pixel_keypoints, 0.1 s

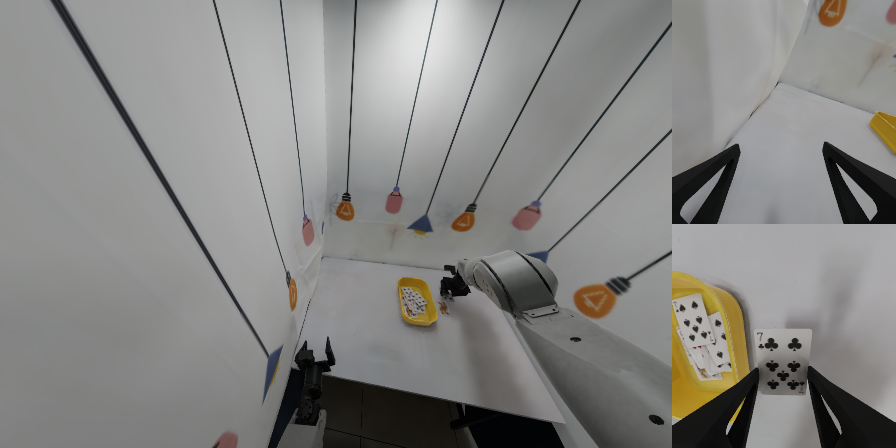R 543 340 915, -7 73 67, 99 12 -3, 53. L -74 461 733, 1 -48 88, 96 -23 -14, 89. Base. Camera 917, 0 -79 -61

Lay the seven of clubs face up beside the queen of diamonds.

R627587491608604492621608491 L478731500493673501469679499 B500500500
